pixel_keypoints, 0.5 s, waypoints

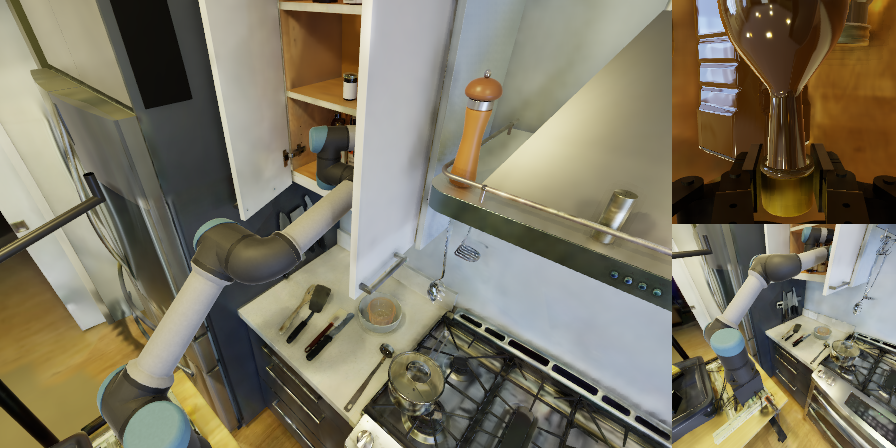R 220 -275 1053, 97 -9 21, -22 -57 79, 27. Camera 1154, 0 -81 -58

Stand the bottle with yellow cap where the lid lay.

R476380475515377488513373468
